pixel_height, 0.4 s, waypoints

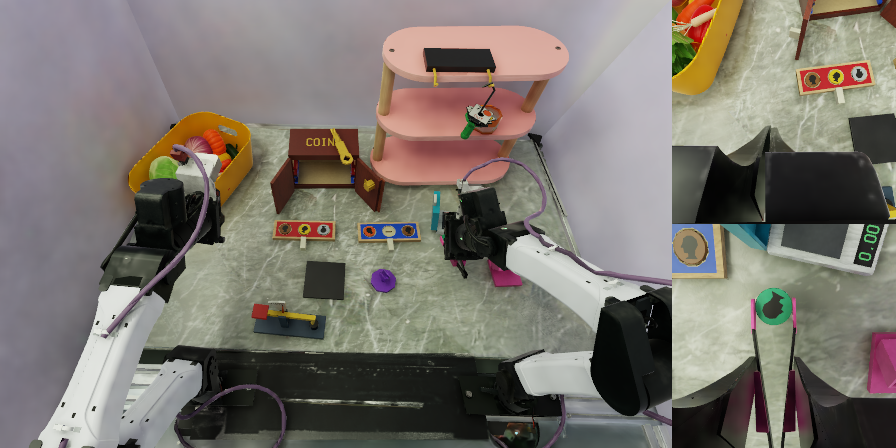R 279 766 438, -2 81 59, 100 0 3, 30. L -222 613 421, 15 50 85, 98 -1 -17, 0. Camera 846, 1 83 55, 100 -1 0

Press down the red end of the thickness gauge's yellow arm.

R430253079499506499497 L219216233
